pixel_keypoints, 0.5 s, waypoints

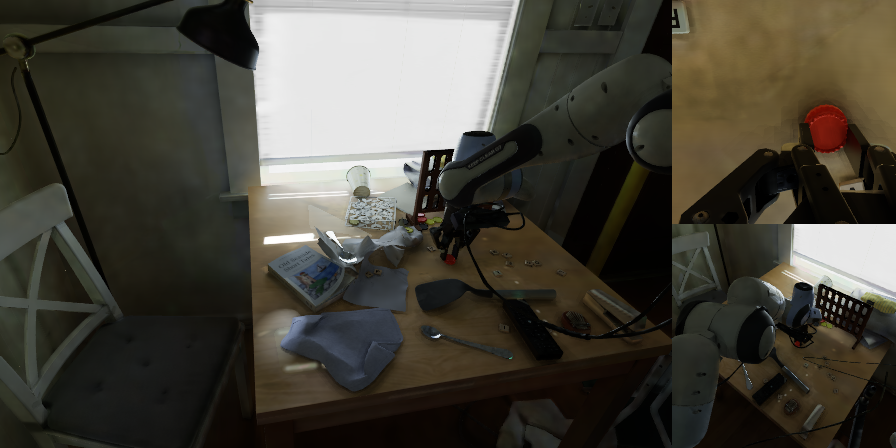R 310 84 1077, -4 85 53, -98 7 -19, 30. Camera 646, 3 -85 -53

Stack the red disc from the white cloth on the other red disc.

R622491498625545500601548496
